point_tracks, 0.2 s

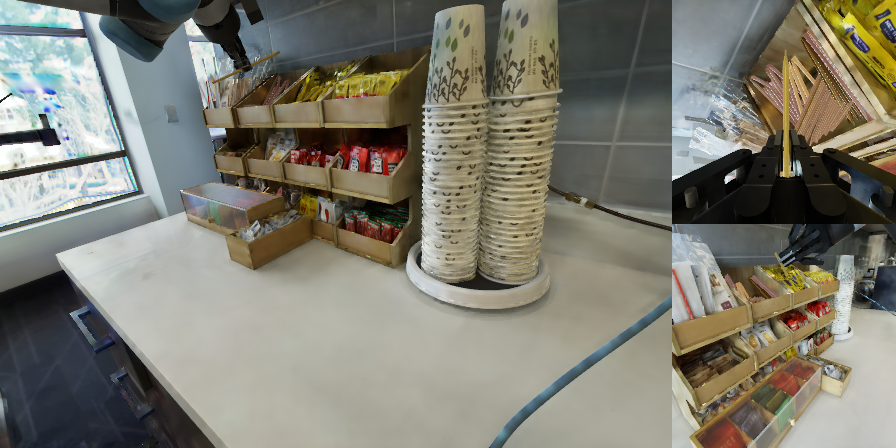R -202 -356 718, 10 13 99, 39 91 -16, 6. Camera 327, -10 -92 -38
0: (219.2, 21.9, 0.600)
1: (242.0, 57.5, 0.720)
2: (246.1, 67.4, 0.716)

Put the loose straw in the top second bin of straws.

0: (255.3, 48.0, 0.678)
1: (270.4, 76.2, 0.799)
2: (274.1, 85.1, 0.794)
